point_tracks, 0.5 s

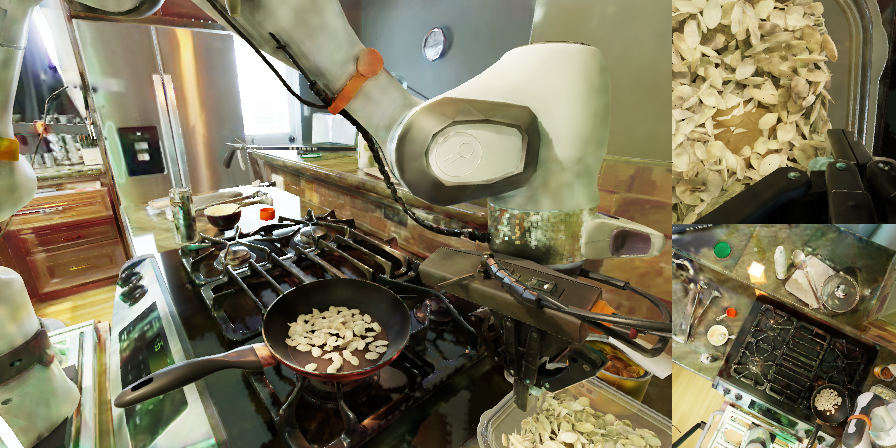R 207 188 360, 9 96 25, -56 -16 81, 3. Camera 373, -1 -94 -35
0: (531.2, 296.0, 0.330)
1: (535.4, 402.0, 0.351)
2: (514.3, 389.9, 0.369)

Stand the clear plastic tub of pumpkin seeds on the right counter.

0: (527.6, 296.2, 0.330)
1: (530.1, 401.0, 0.353)
2: (511.6, 390.3, 0.369)
